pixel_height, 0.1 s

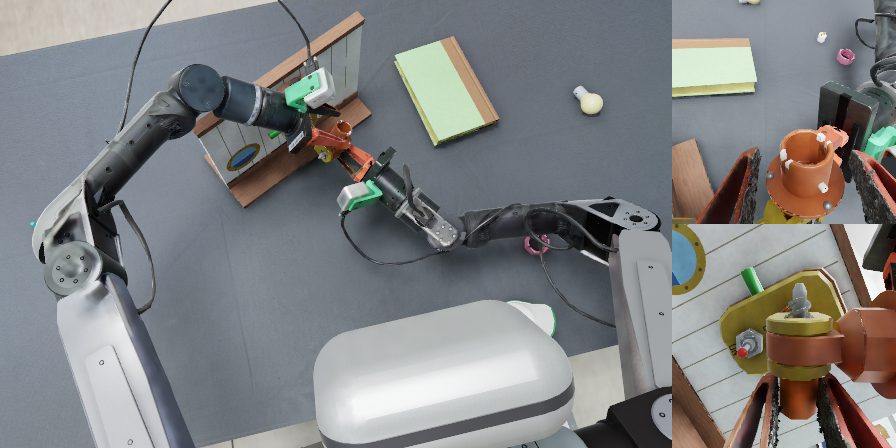R 12 854 372, -76 -9 64, 33 -91 27, 18. L -2 780 373, 82 58 3, 16 -17 -97, 46. Camera 1029, 0 96 27, 100 0 0

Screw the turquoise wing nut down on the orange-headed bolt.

R343148174500500500482 L303116284506500504501
